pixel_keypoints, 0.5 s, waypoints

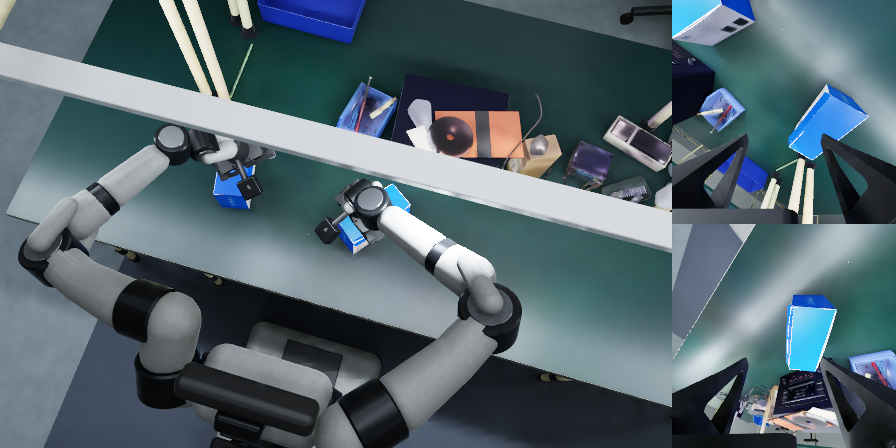R 72 -6 1179, 20 35 91, -56 -73 40, 89. L -187 -142 1208, 26 14 95, -90 40 19, 89. Camera 1319, 1 -30 -95

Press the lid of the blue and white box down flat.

R524464500548524499518467501 L396384496398421497441389496
